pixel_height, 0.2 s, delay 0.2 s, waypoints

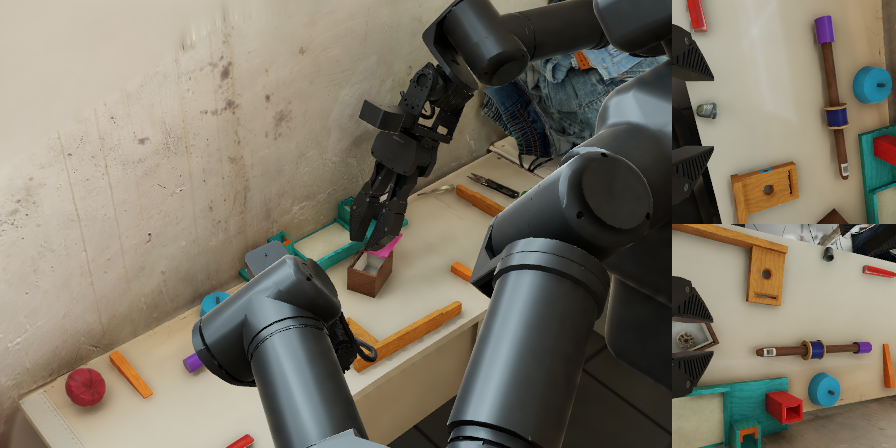R 46 813 1014, -38 86 -33, -65 0 76, 27. L -34 835 750, -6 92 38, 88 -13 46, 61. Camera 904, 0 61 79, 100 0 0

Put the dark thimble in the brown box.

R366239092500501500499 L309387048501501501476
